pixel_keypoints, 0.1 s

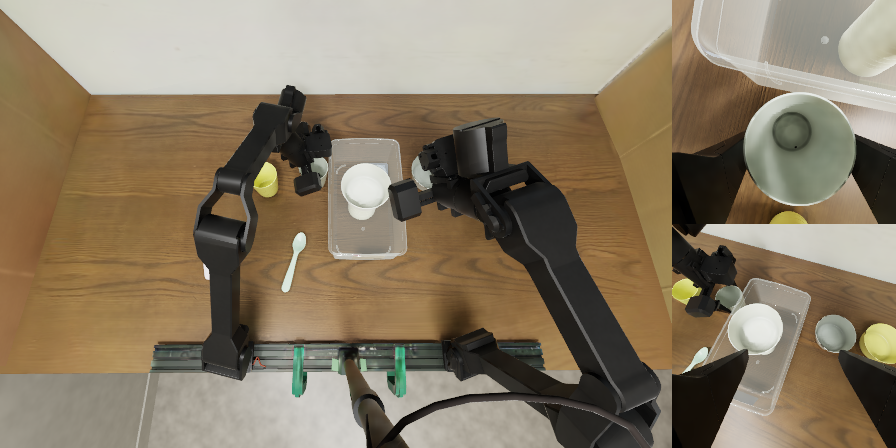R 167 -80 572, -20 -29 94, 94 -31 10, 85. L -58 -143 811, 34 25 91, 19 93 -33, 68. Camera 788, 0 -32 -95

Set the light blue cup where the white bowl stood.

R624453492560447490613424497 L454383480478436485473397481
